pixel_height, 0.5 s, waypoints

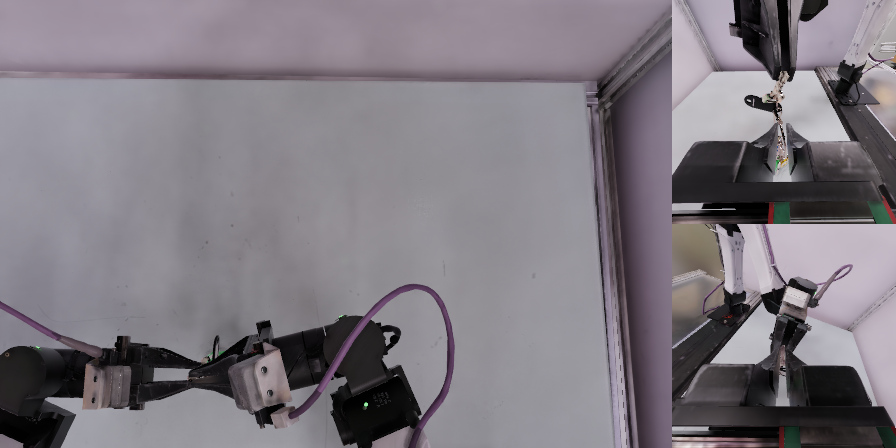R -147 743 -20, -97 1 -24, -24 -24 94, 7. L -159 833 -19, 100 0 -2, -2 -1 -100, 12. Camera 1016, 0 98 20, 100 0 0

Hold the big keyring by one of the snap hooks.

R200378272500500500493 L206371190500498501499
